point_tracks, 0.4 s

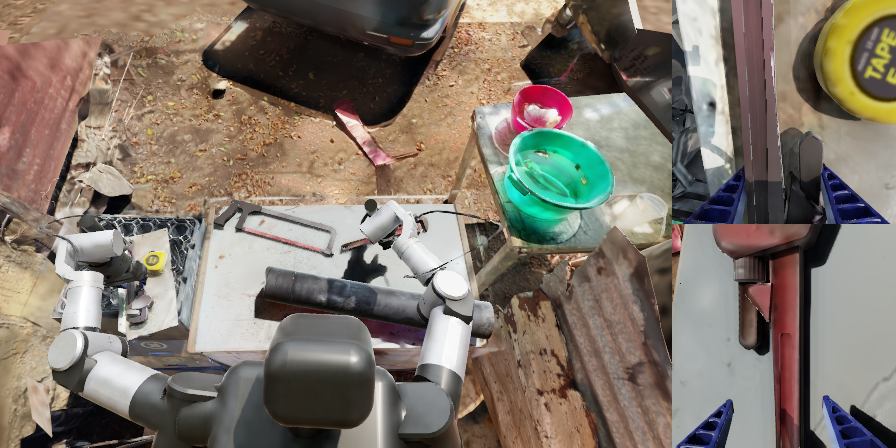R 160 31 1263, 17 10 98, 31 94 -15, 60. L -621 188 1119, -10 44 89, 95 -21 21, 48. Camera 1208, 0 -45 -89
0: (380.1, 230.1, 1.145)
1: (378.0, 222.1, 1.269)
2: (385.5, 243.6, 1.257)
10: (118.8, 272.2, 1.012)
11: (147.3, 282.0, 1.126)
12: (123.9, 287.4, 1.112)

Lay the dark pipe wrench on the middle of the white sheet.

0: (380.0, 230.0, 1.146)
1: (378.0, 222.2, 1.269)
2: (385.5, 243.4, 1.257)
10: (118.6, 272.2, 1.012)
11: (144.8, 282.5, 1.124)
12: (125.9, 286.9, 1.113)
